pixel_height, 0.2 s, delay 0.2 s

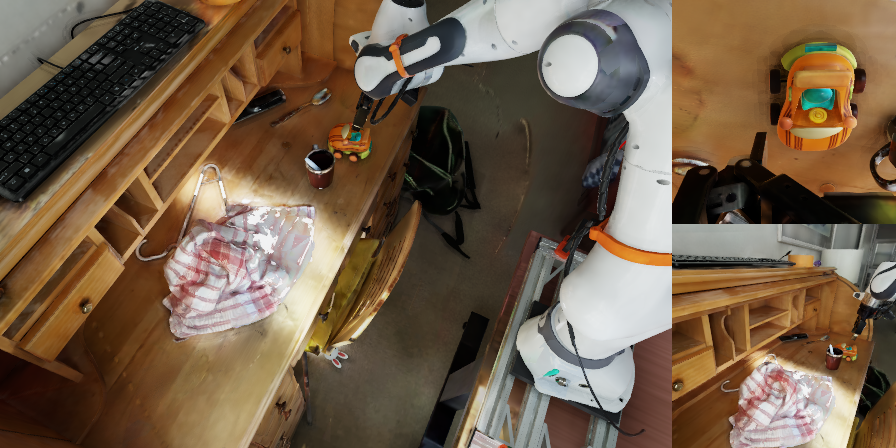R 59 824 812, -21 97 7, -24 2 -97, 88. Camera 1113, 0 86 52, 100 0 0

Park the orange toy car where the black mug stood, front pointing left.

R359119280497492498499
